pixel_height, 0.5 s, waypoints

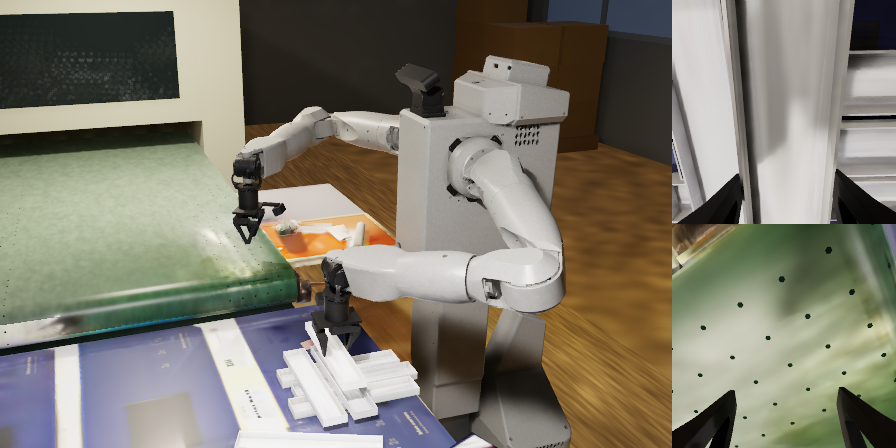R -249 743 1931, 0 100 0, -18 0 -98, 62. L -1 845 1464, -2 100 8, 95 0 31, 54. Base. Camera 936, 0 34 94, 100 0 0

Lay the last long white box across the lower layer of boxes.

R250236193500500500499 L364350091499498501497 B500500500
